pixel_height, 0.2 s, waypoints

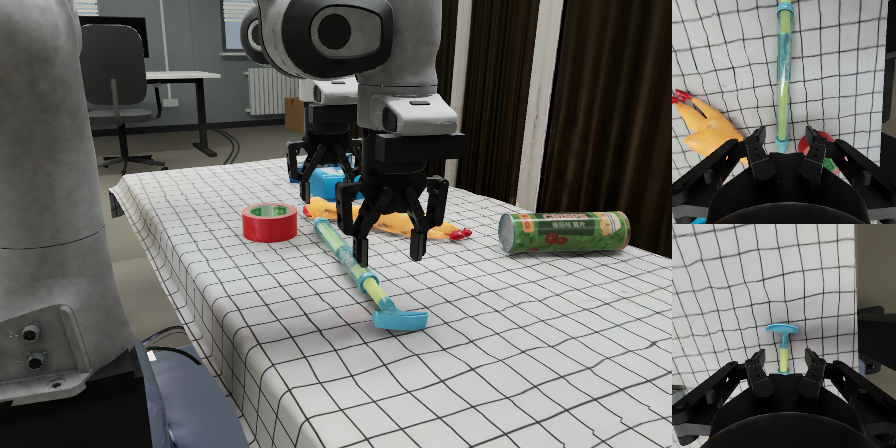R 68 241 610, 0 100 0, -95 0 -30, 63. L -14 238 872, 0 100 0, -95 0 -30, 62. Camera 337, 0 32 95, 100 -1 0

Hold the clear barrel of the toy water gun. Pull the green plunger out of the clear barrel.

R390256093500500500501 L328197095500500500500
